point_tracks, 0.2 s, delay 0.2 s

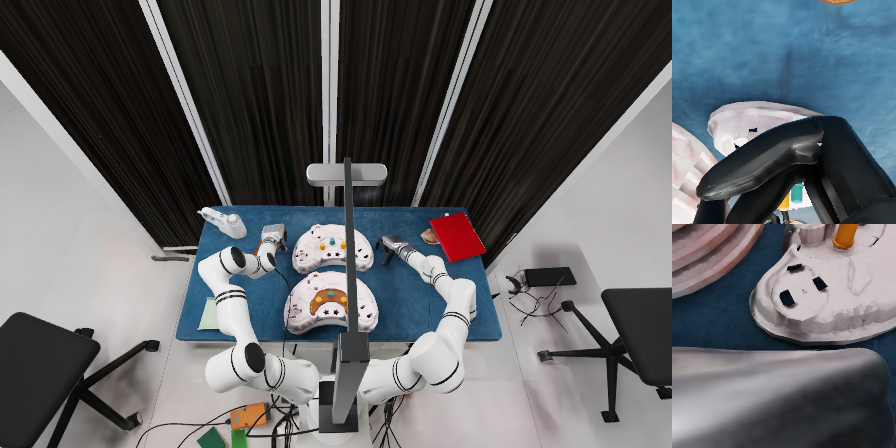R 183 133 1439, -63 59 51, -23 -77 60, 73, tips -19 82 132, -29 141 144, -35 81 101, -52 80 94, -58 82 63. L -203 83 1400, 44 50 75, -8 -81 59, 32, tips 9 91 124, 24 118 146, 29 81 93, 42 77 76, 60 72 74. Camera 1278, 2 -56 -83
0: (401.4, 239.8, 1.378)
1: (384.0, 265.7, 1.411)
2: (377.0, 247.1, 1.467)
3: (-0.019, 0.082, 0.132)
4: (-0.029, 0.141, 0.144)
5: (-0.035, 0.081, 0.101)
6: (-0.052, 0.080, 0.094)
7: (-0.058, 0.082, 0.063)
10: (268.1, 230.1, 1.310)
11: (285.5, 239.2, 1.415)
12: (285.4, 250.1, 1.385)
13: (0.009, 0.091, 0.124)
14: (0.024, 0.118, 0.146)
15: (0.029, 0.081, 0.093)
16: (0.042, 0.077, 0.076)
17: (0.060, 0.072, 0.074)

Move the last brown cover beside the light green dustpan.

0: (401.4, 239.8, 1.378)
1: (384.2, 266.4, 1.409)
2: (376.8, 246.5, 1.469)
3: (-0.019, 0.083, 0.132)
10: (256.3, 231.0, 1.300)
11: (269.3, 239.0, 1.417)
12: (270.1, 252.3, 1.382)
13: (0.009, 0.091, 0.125)
14: (0.024, 0.119, 0.146)
15: (0.029, 0.081, 0.092)
